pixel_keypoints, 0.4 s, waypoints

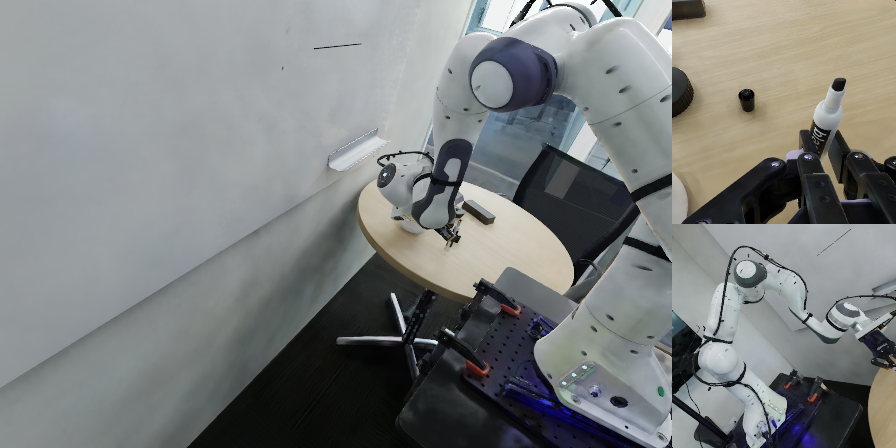R 346 36 1159, 65 45 61, 30 58 -75, 17. Camera 685, 19 -81 -56

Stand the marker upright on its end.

R593495506611519500614525511
